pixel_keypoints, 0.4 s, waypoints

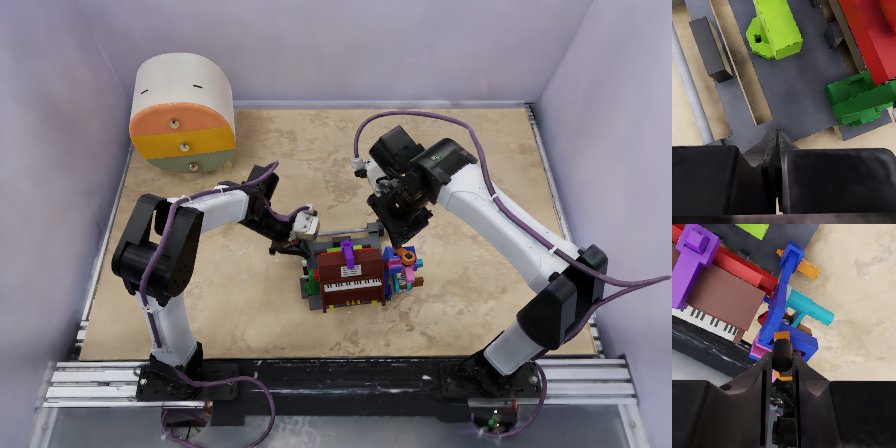R 119 28 857, -19 34 92, 79 -50 35, 16. L -66 66 1023, 79 45 42, -22 84 -50, 0. Camera 966, 0 -49 -87

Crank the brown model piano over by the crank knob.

R590479513565519514572512508 L424516512464558517467547518
